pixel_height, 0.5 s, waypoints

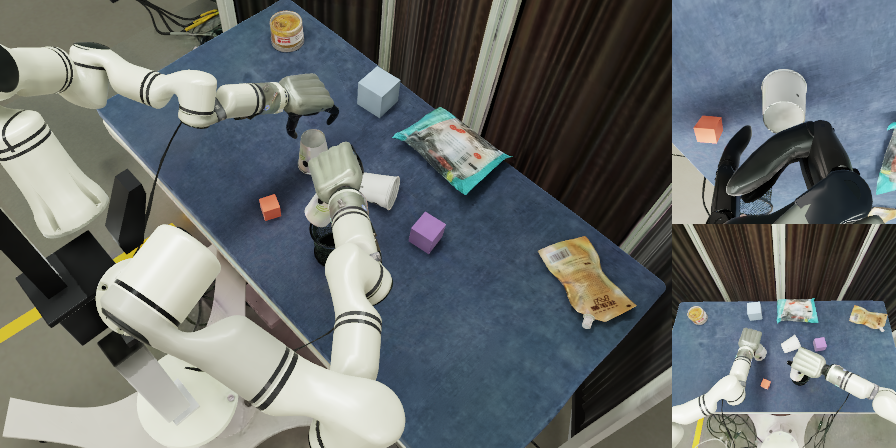R -12 895 623, -12 99 9, -46 -14 88, 59, tips -30 90 122, -46 140 136, -44 80 83, -55 83 62, -71 78 52. L -64 967 838, 12 97 -23, 89 0 46, 69, tips 29 84 126, 49 141 139, 49 78 90, 57 81 65, 73 79 54. Camera 1080, -1 85 53, 100 1 0

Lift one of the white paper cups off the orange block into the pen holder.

R332201186516505434497 L312128113500500500506t500501499i500499500
